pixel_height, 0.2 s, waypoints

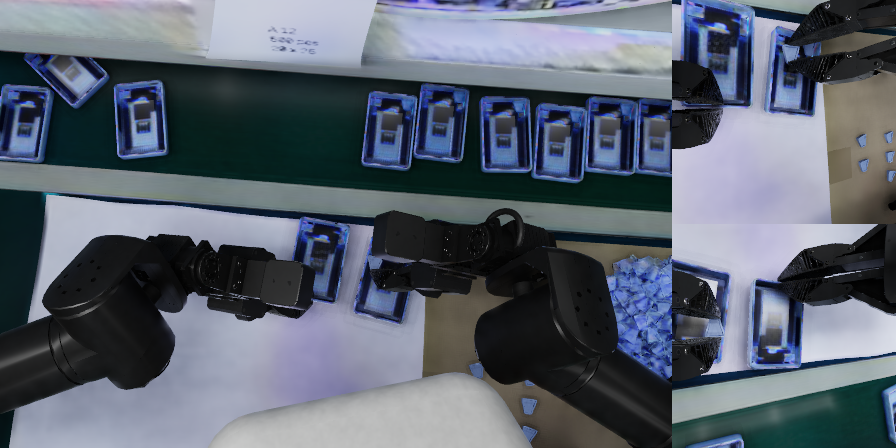R 57 900 105, -50 87 6, 13 1 99, 17. L -40 915 58, 52 85 -9, -18 0 -98, 2. Camera 953, 0 98 17, 100 0 0

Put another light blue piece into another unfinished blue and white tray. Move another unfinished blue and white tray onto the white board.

R372259050501503500495 L311305034500502500498
